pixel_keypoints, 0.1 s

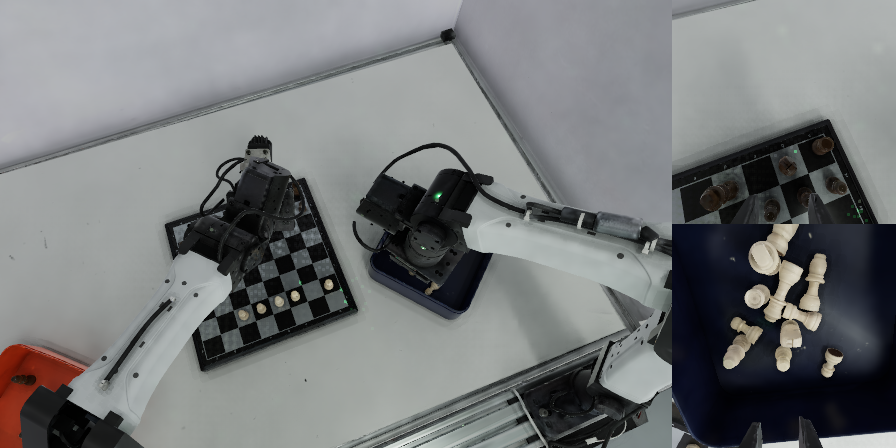R 132 62 709, 5 31 95, 80 56 -23, 22. L -116 -49 749, 1 -35 94, 100 -1 -1, 28. Camera 771, 0 -39 -92

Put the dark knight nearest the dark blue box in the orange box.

R590526521572543518589563519 L427492505452458506421459504
